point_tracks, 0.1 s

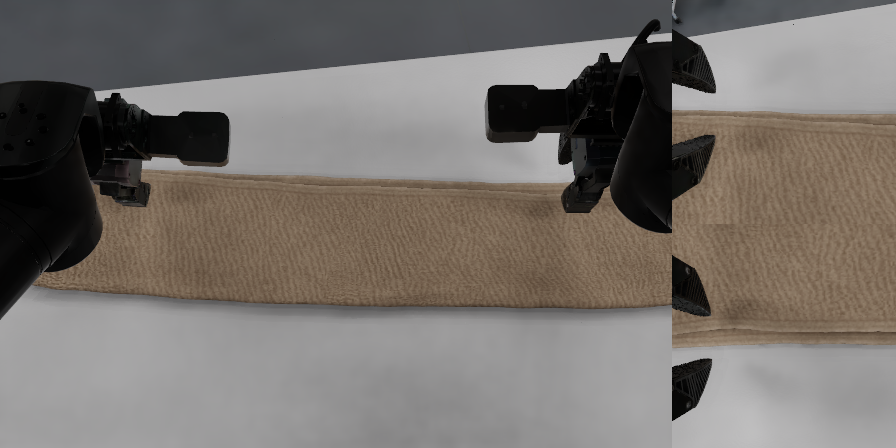R 271 -53 939, 1 26 96, 2 -96 26, 40. L -224 -68 939, 1 8 100, -3 100 -7, 41. Camera 841, 0 -48 -88
0: (598.9, 141.6, 0.823)
1: (568.8, 203.2, 0.931)
2: (565.9, 154.5, 0.947)
10: (115.5, 148.3, 0.819)
11: (143.0, 191.4, 0.937)
12: (145.5, 140.0, 0.941)

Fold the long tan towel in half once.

0: (595.1, 138.6, 0.837)
1: (566.1, 201.0, 0.944)
2: (563.5, 153.5, 0.960)
10: (117.8, 151.7, 0.833)
11: (145.5, 192.5, 0.951)
12: (147.7, 142.3, 0.955)
